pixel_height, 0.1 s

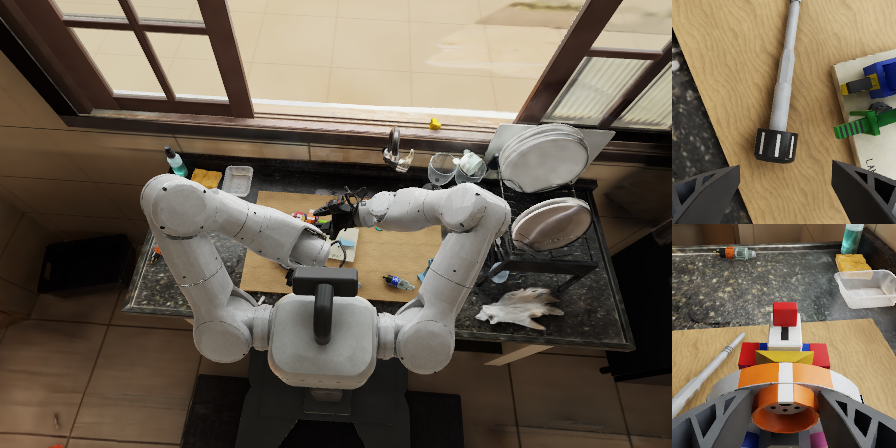R -53 1055 570, -85 50 16, 18 0 98, 34. L -97 1069 423, -14 97 21, 42 -13 90, 62. Camera 1209, 1 88 47, 100 -1 0

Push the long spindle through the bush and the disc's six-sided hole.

R315221153500500500466 L300268131501504509501
